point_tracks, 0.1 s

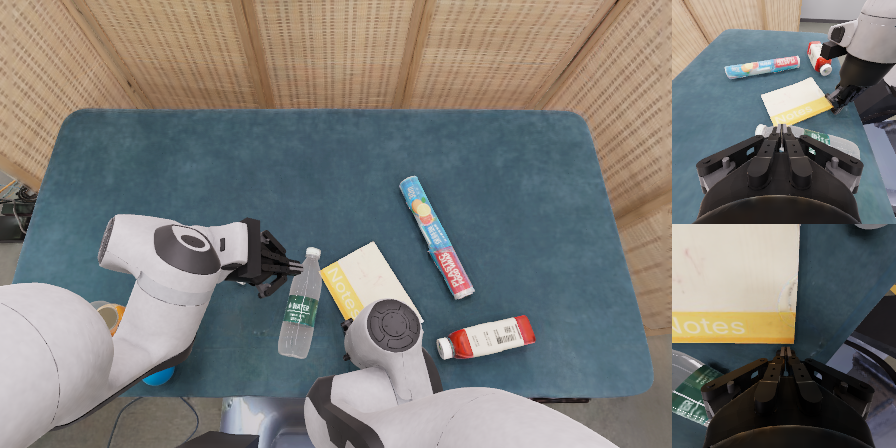R 43 265 790, -9 42 90, 50 81 -32, 1. L -83 86 751, 70 20 69, 9 93 -35, 1. Camera 857, 0 -36 -93
0: (366.7, 346.1, 0.681)
1: (354.3, 349.0, 0.793)
2: (359.7, 358.5, 0.787)
10: (239.5, 259.9, 0.669)
11: (293.4, 273.4, 0.748)
12: (292.8, 262.7, 0.755)

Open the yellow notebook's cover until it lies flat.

0: (365.3, 346.9, 0.687)
1: (353.7, 349.5, 0.800)
2: (358.6, 358.4, 0.793)
10: (239.5, 259.9, 0.669)
11: (293.4, 273.1, 0.748)
12: (292.8, 263.0, 0.755)
